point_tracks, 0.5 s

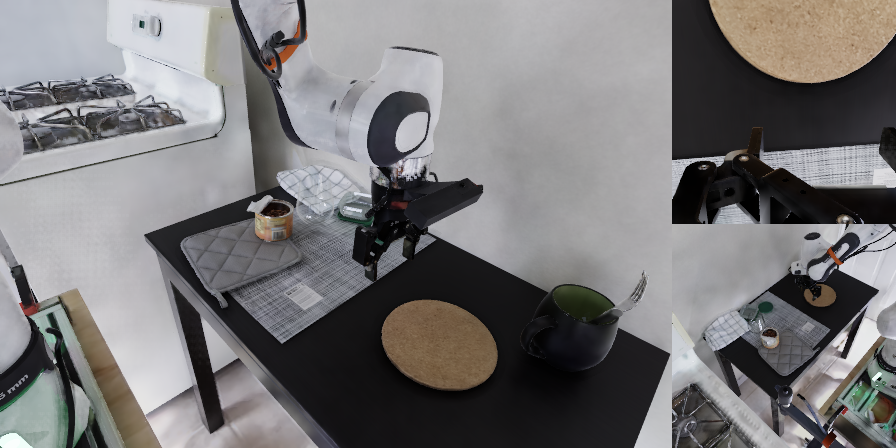R 93 76 669, 1 85 53, -77 34 -53, 88. Camera 499, 3 -85 -53
0: (394.8, 207.4, 0.606)
1: (411.0, 256.3, 0.698)
2: (367.1, 281.4, 0.640)

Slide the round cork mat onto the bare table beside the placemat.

0: (396.2, 207.3, 0.607)
1: (412.1, 256.0, 0.700)
2: (368.4, 281.1, 0.642)
